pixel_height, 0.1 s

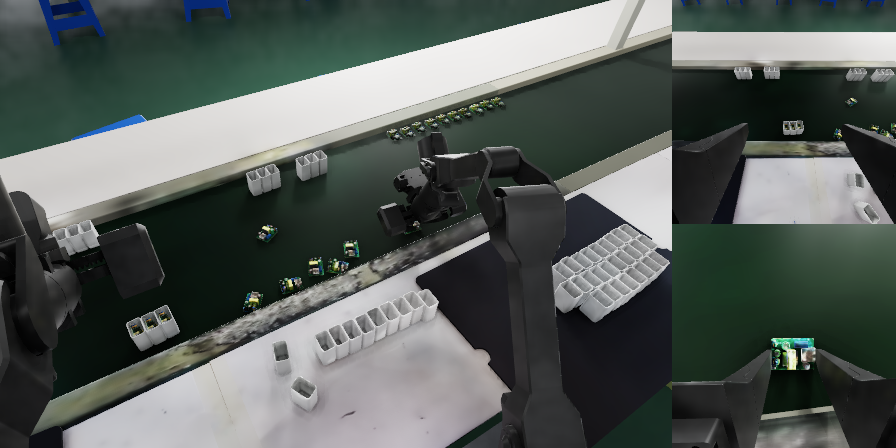R 170 690 671, -15 92 37, 92 0 38, 39. L -280 358 268, -37 64 67, 88 1 48, 86. Camera 689, 0 72 70, 100 0 0

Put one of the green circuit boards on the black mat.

R412221007500500500496 L064279332
